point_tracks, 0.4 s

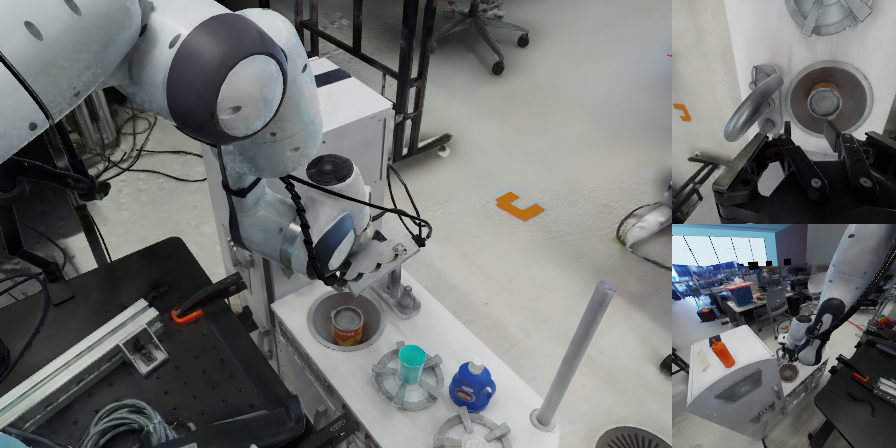R 47 106 1068, 16 54 82, -80 56 -22, 45. Camera 924, 0 -74 -67
0: (351.9, 247.1, 0.969)
1: (373.2, 268.9, 1.075)
2: (346.8, 288.3, 1.061)

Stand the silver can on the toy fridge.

0: (339.1, 249.0, 0.953)
1: (361.7, 271.8, 1.059)
2: (334.1, 291.0, 1.044)
